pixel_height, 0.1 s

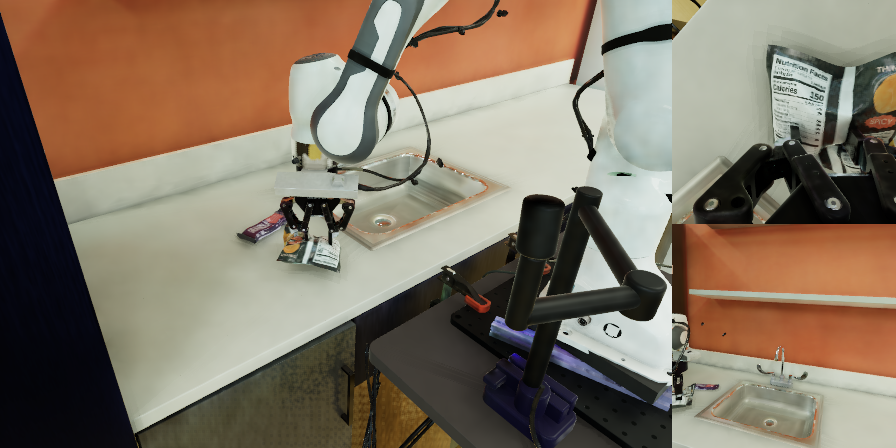R -31 501 782, 1 100 0, -100 1 5, 37. Camera 657, 0 51 86, 100 -1 0

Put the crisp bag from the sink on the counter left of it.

R316243154500501500501
